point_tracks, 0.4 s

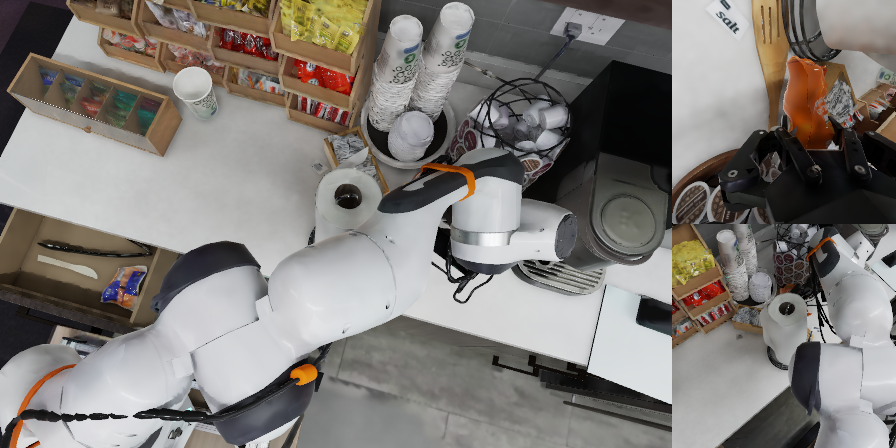R 178 -47 932, -46 -18 87, -72 -50 -48, 57. Camera 1177, 0 -27 -96
0: (459.3, 210.7, 0.828)
1: (430.7, 211.0, 0.950)
2: (408.1, 192.2, 0.913)

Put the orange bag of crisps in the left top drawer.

0: (491.8, 202.3, 0.724)
1: (459.4, 211.8, 0.848)
2: (429.4, 197.6, 0.817)
